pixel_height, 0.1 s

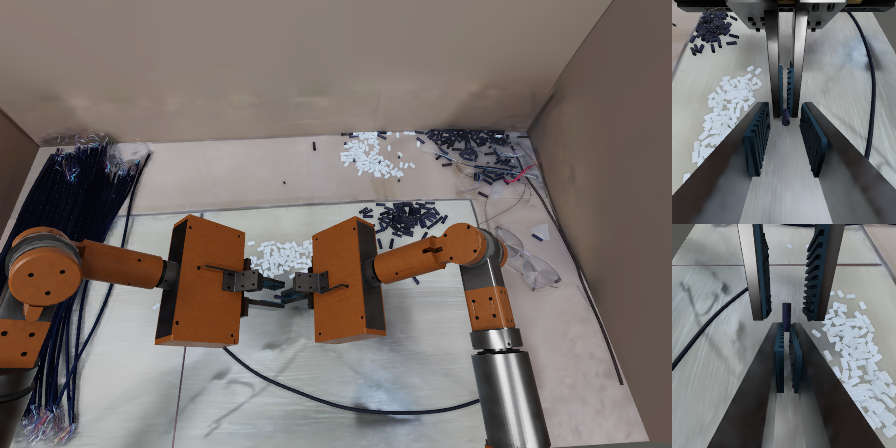R -41 555 134, -70 72 -4, -5 1 100, 4. L -68 539 134, 70 71 4, 6 -1 -100, 24. Camera 615, 5 90 43, 100 -5 0

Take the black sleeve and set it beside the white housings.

R292298060500500500496 L274296076500500500476
